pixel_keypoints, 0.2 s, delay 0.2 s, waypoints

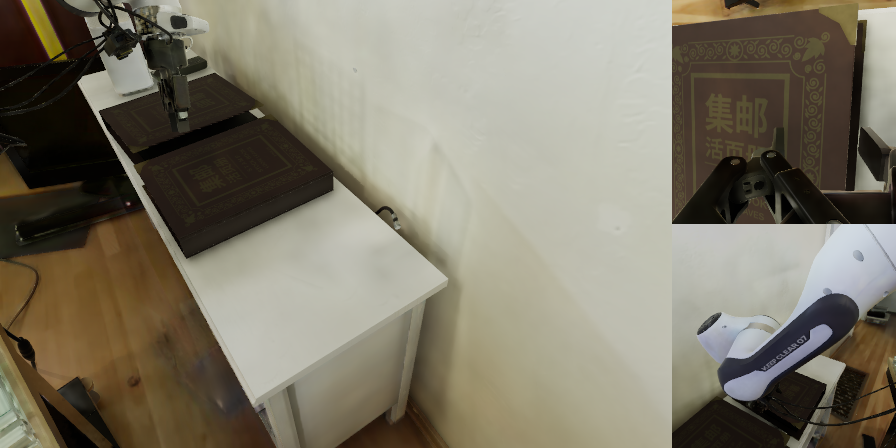R -317 -196 884, 10 96 28, -53 -18 83, 59. Camera 570, -3 -72 -69

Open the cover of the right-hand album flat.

R338273520353363516346365512
